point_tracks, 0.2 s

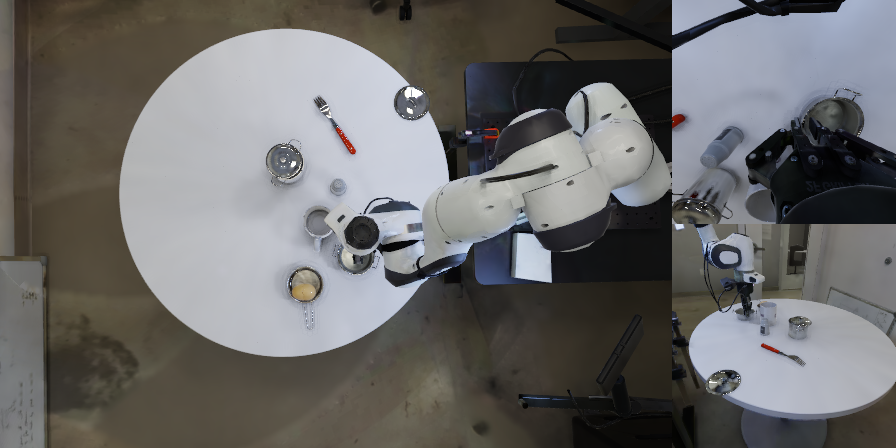R 54 41 1394, 1 7 100, 2 100 -7, 23. Camera 1430, 0 -7 -100
0: (357.7, 237.7, 1.275)
1: (356.0, 231.5, 1.396)
2: (356.4, 247.5, 1.393)

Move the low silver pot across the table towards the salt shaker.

0: (356.9, 237.3, 1.278)
1: (355.3, 235.7, 1.398)
2: (355.6, 243.2, 1.397)
